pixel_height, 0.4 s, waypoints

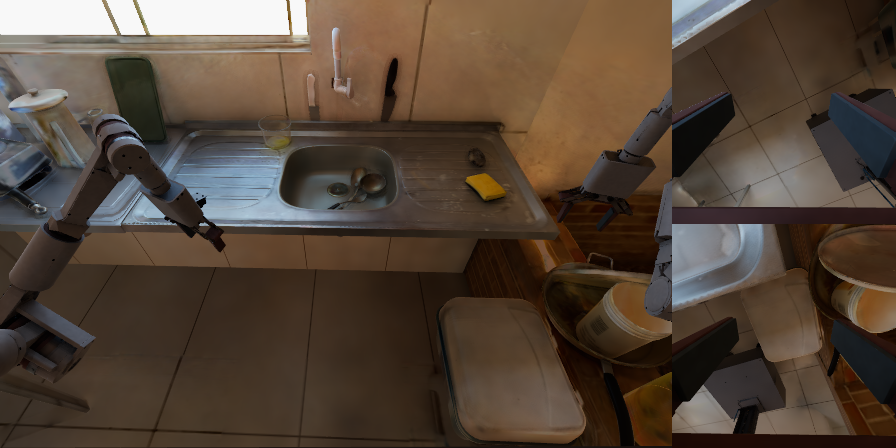R 581 564 541, 0 100 0, 94 0 -33, 78. L -298 545 478, 9 98 18, 88 1 -48, 78. Base. Head 0 46. Camera 648, -1 72 70, 100 1 0

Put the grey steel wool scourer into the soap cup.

R578224084500500500500 L208241103500500500500 B510502500
